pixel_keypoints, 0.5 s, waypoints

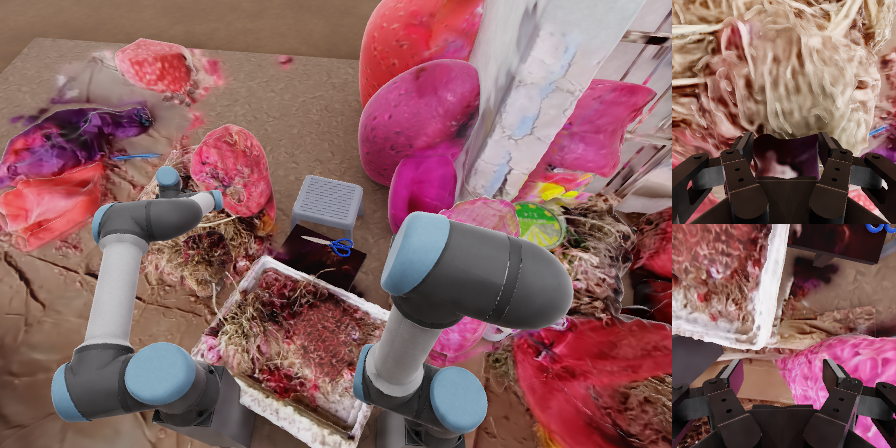R 211 167 1150, -5 56 83, 26 -79 55, 70. L -686 -138 1671, -26 12 96, -94 -26 -22, 56. Camera 1630, 3 -57 -82

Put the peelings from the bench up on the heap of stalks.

R579555500568606498573562502 L339445501339452504347455498
